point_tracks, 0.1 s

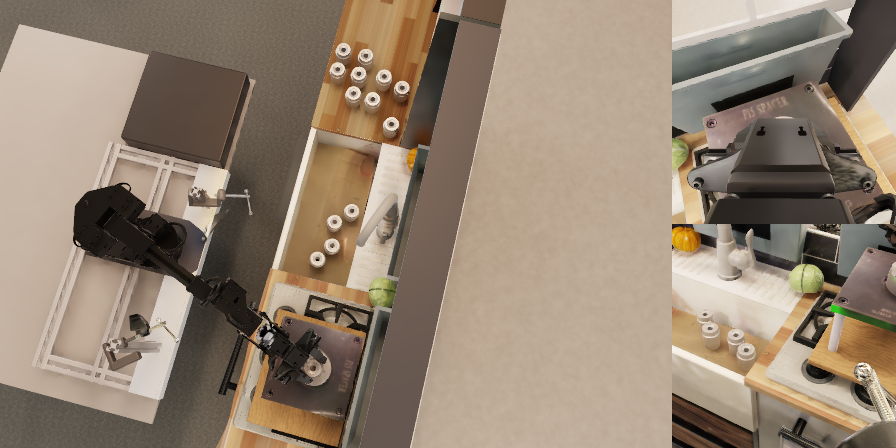R -43 245 1030, 57 57 60, -61 78 -16, 29. Camera 1241, 0 -21 -98
0: (266.5, 335.3, 0.958)
1: (319.9, 355.4, 1.034)
2: (302.2, 379.0, 1.026)

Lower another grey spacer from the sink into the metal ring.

0: (266.2, 334.6, 0.962)
1: (322.0, 349.6, 1.042)
2: (297.2, 382.6, 1.030)
